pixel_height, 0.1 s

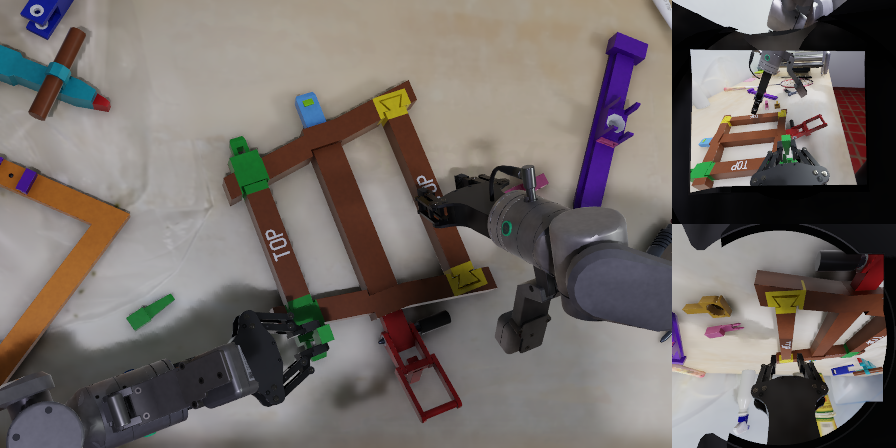R 265 780 234, -19 87 46, -93 0 -37, 39. L 118 750 69, 91 20 35, 36 2 -93, 15. Camera 848, 18 96 23, 98 -18 0

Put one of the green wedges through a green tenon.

R445191068500500500501 L314341090500499499485
